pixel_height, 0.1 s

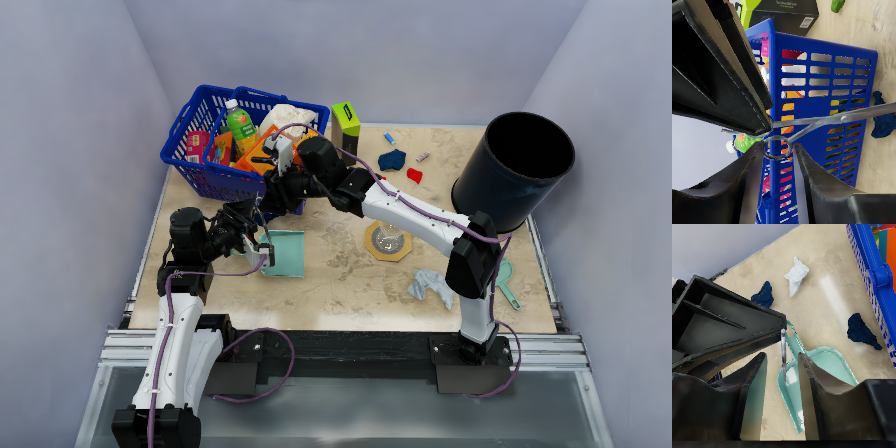R -143 715 451, -89 42 19, 35 34 88, 27. L -177 732 445, 64 30 71, -5 93 -35, 26. Camera 961, 2 87 48, 100 -2 0

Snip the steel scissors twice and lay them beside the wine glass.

R264200251502502502499 L251208229500500500474
